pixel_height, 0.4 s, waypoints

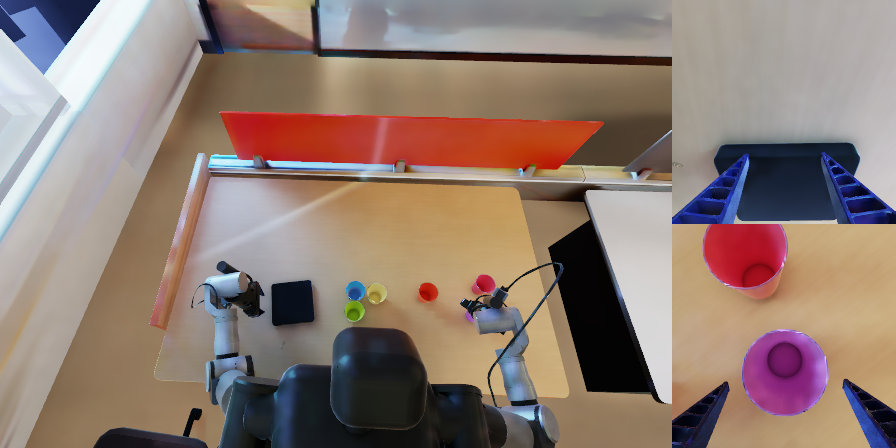R 538 1245 253, 25 91 32, 78 0 -63, 102. L -288 1282 300, 17 98 2, -11 0 99, 64. Camera 1337, 0 89 45, 100 0 0

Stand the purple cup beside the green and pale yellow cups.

R478313064500499500459 L262303055500500500501
